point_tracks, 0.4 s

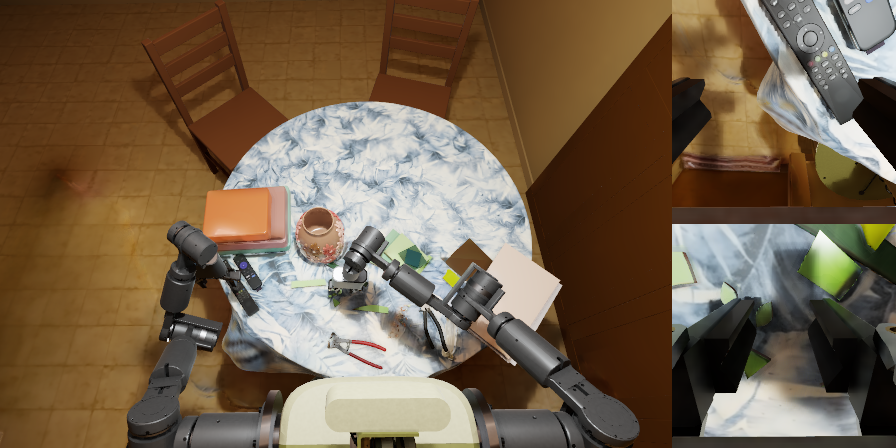R 28 213 1238, -5 36 93, 100 7 3, 32. L -356 185 1163, 0 49 87, 100 -4 2, 78. Camera 1236, -2 -45 -89
0: (347.6, 281.0, 1.127)
1: (336.7, 288.6, 1.238)
2: (352.6, 289.6, 1.239)
10: (208.4, 269.4, 1.058)
11: (236.0, 283.5, 1.164)
12: (204.0, 285.0, 1.162)

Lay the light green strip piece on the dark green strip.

0: (356.2, 270.1, 1.147)
1: (343.1, 278.3, 1.259)
2: (361.7, 289.7, 1.244)
10: (208.5, 269.4, 1.058)
11: (236.1, 283.5, 1.164)
12: (204.1, 285.0, 1.162)
